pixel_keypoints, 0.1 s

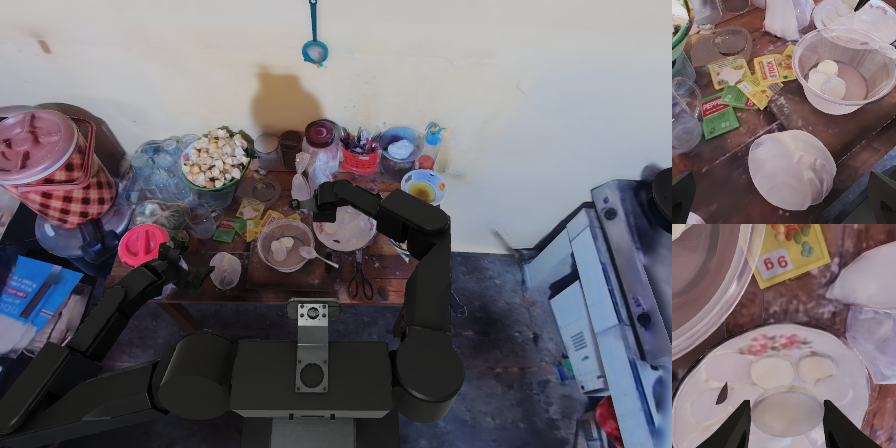R -46 -32 1292, -15 27 95, -2 -96 27, 41. L -374 95 1089, 48 -27 83, 80 52 -29, 99. Camera 1219, 1 -51 -86

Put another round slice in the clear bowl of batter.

R473471453469505455469481456 L326577500
